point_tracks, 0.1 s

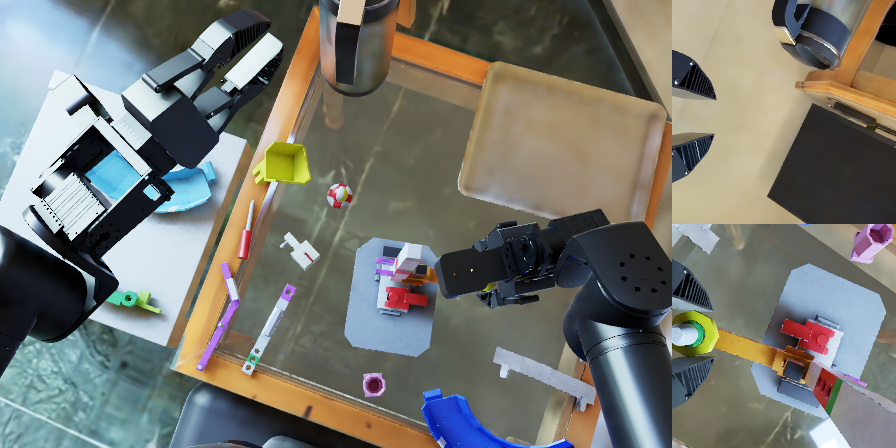R 202 73 1007, -18 24 95, -24 -95 19, 38. L -70 -180 703, 71 -70 12, -29 -44 -85, 29. Camera 1086, 0 -19 -98
0: (520.6, 260.8, 0.893)
1: (489.4, 298.1, 1.001)
2: (477.6, 257.4, 1.013)
10: (170.5, 121.4, 0.689)
11: (252.9, 19.0, 0.683)
12: (272.0, 52.5, 0.724)

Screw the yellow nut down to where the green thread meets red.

0: (521.5, 269.9, 0.890)
1: (483.0, 287.0, 1.004)
2: (484.4, 272.6, 1.008)
10: (170.7, 121.3, 0.689)
11: (253.0, 18.6, 0.682)
12: (272.4, 52.8, 0.724)
